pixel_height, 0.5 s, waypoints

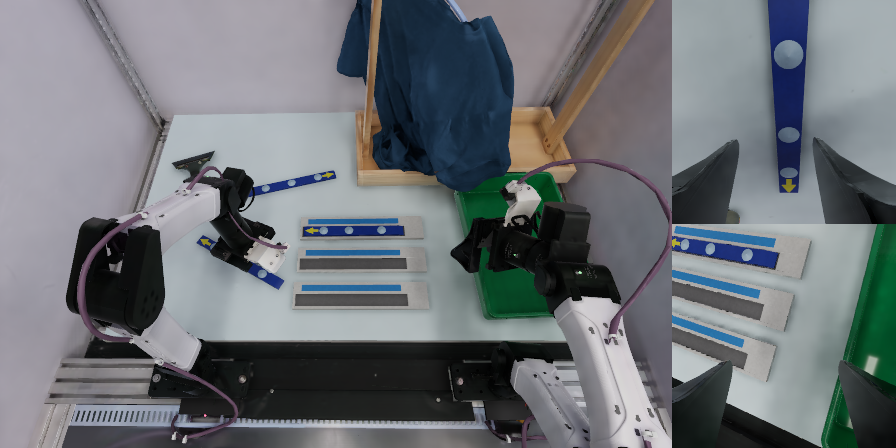R 262 687 350, -40 60 70, 92 29 27, 88. L -230 802 402, 19 98 -8, -50 3 -87, 57. Camera 858, -2 86 51, 100 2 0

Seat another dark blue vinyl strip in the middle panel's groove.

R475248171500500500501 L249256060495503480501
